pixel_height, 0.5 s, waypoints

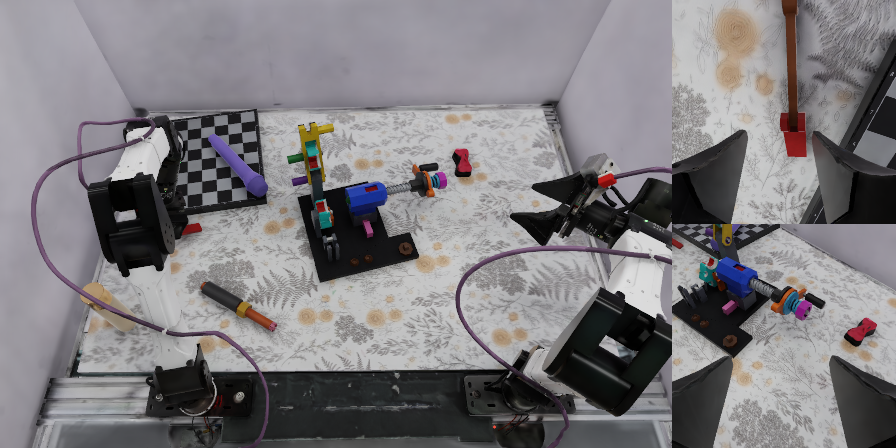R 341 727 483, -77 8 63, 63 0 77, 79. L -387 895 538, -36 88 -31, -44 13 89, 56. Camera 963, -2 86 51, 100 2 0

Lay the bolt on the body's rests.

R529201235500500500501 L159225080505493522500
